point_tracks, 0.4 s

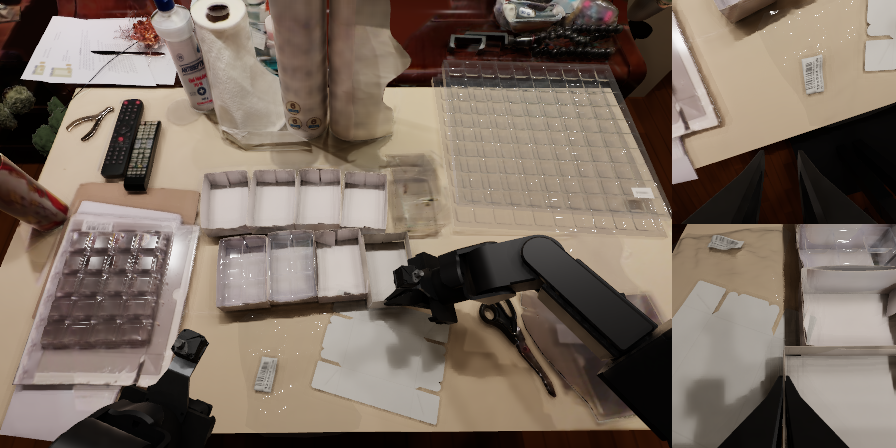R 91 127 598, -72 37 59, -10 -89 44, 1. L -176 232 455, 7 22 97, 94 30 -14, 26. Camera 635, 1 -45 -90
0: (459.0, 281.4, 0.528)
1: (392.7, 308.0, 0.593)
2: (390.6, 295.3, 0.603)
10: (136.5, 446.3, 0.338)
11: (211.6, 417.2, 0.451)
12: (178.5, 403.4, 0.458)

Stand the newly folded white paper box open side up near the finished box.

0: (458.2, 280.7, 0.530)
1: (392.1, 306.7, 0.596)
2: (390.1, 293.7, 0.605)
10: (136.6, 446.2, 0.338)
11: (211.8, 417.4, 0.451)
12: (178.3, 403.4, 0.458)
